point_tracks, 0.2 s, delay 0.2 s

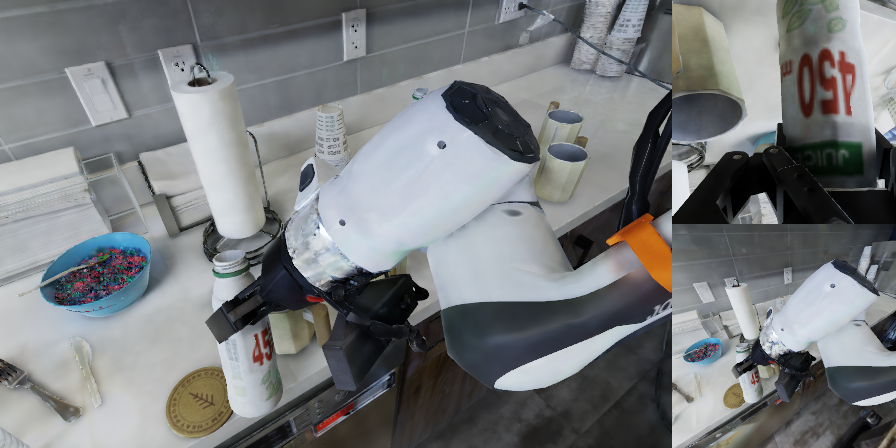R -113 107 437, -62 50 61, -53 31 -79, 57. Camera 521, -5 -76 -65
0: (295.9, 273.4, 0.364)
1: (261.6, 301.1, 0.467)
2: (212.8, 334.4, 0.407)

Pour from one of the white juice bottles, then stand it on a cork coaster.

0: (263.9, 281.3, 0.367)
1: (204.4, 315.0, 0.439)
2: (187.2, 339.5, 0.408)
